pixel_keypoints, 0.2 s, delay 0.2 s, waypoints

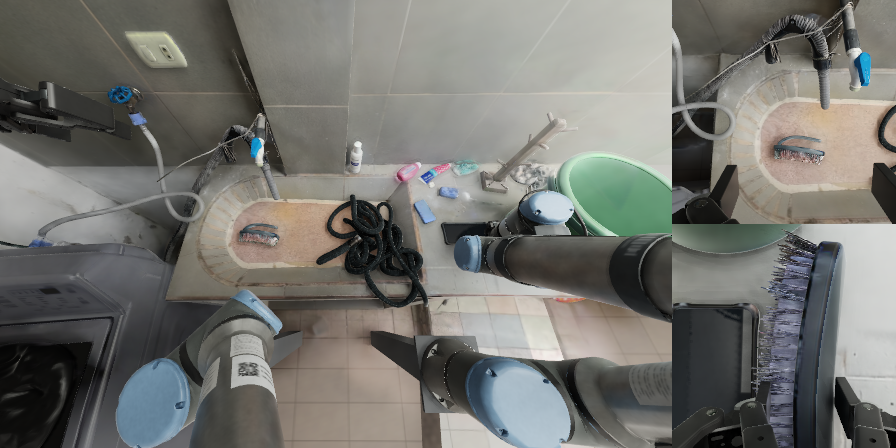R 516 86 705, 26 39 88, 2 91 -41, 45. L -357 -136 318, 2 -5 100, 100 -2 -2, 87. Camera 750, 0 -41 -91

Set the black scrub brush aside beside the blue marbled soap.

R661508518646523503648533526
